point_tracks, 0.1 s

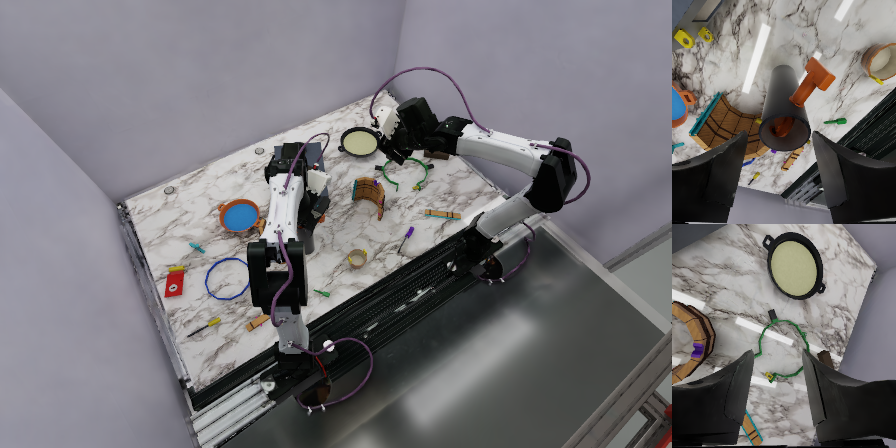R 170 -233 1025, -45 -18 87, 46 -88 6, 56. L -100 3 938, 13 33 94, 87 42 -27, 75. Camera 940, 0 -53 -85
0: (419.1, 146.0, 0.920)
1: (386.8, 157.7, 1.022)
2: (398.3, 135.7, 1.027)
10: (288.8, 208.7, 0.826)
11: (314.5, 232.3, 0.926)
12: (285.7, 217.8, 0.951)

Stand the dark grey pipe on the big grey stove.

0: (421.7, 140.6, 0.915)
1: (388.5, 154.0, 1.016)
2: (401.2, 133.6, 1.026)
10: (292.0, 211.4, 0.842)
11: (317.2, 234.5, 0.941)
12: (288.6, 219.9, 0.967)
